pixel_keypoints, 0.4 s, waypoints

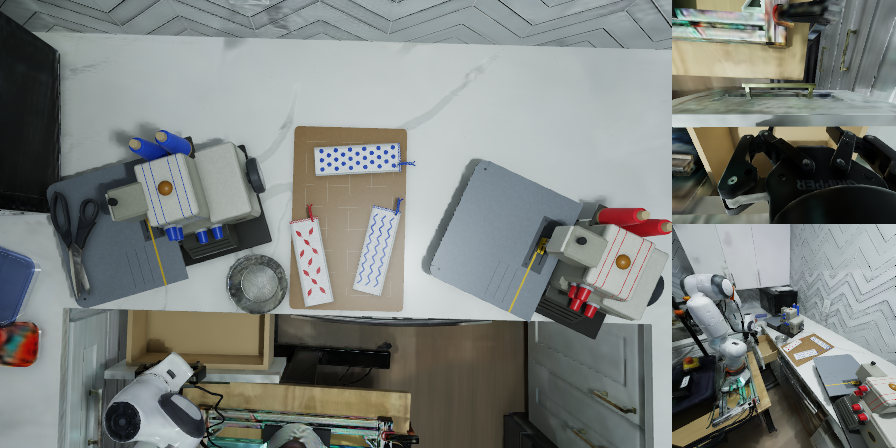R -381 344 1220, -2 -1 100, -100 -3 -2, 88. Camera 1147, 0 -3 -100

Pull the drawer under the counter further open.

R330749497369727497325725498
